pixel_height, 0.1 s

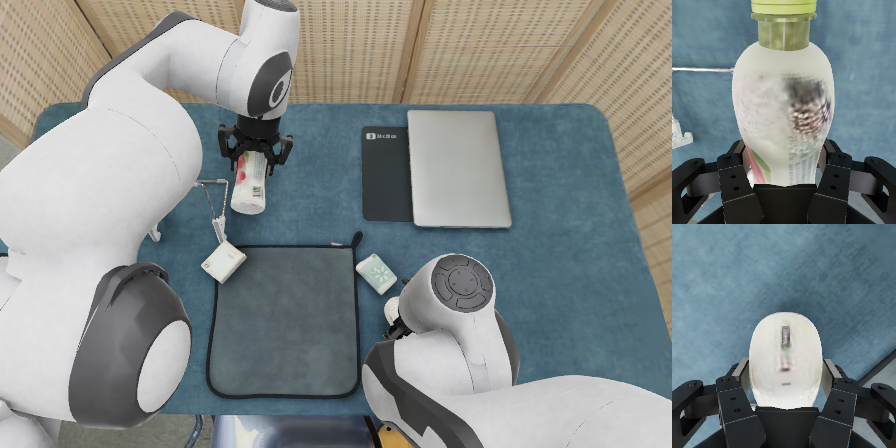R 147 782 114, 0 100 2, -74 1 -67, 57. L -155 730 402, -23 93 -29, 97 24 -2, 52. Camera 845, 2 93 36, 100 -2 0

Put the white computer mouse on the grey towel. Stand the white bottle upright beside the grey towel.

R364320065497475499460 L232167194507518482460
